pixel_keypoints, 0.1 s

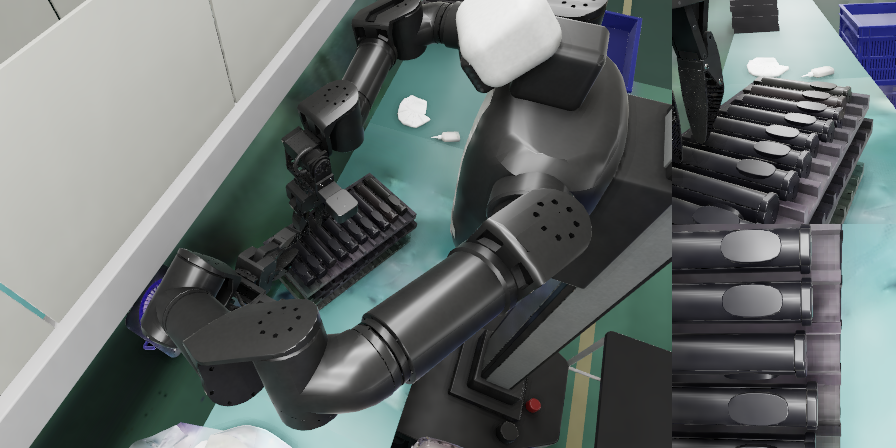R -53 8 1023, 1 56 83, -78 52 -35, 29. L -82 39 918, 48 -37 80, -24 82 52, 40. Camera 1024, -1 -56 -83

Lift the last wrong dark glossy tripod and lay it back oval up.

R472459498485497499466516496 L425568500457547502463510498
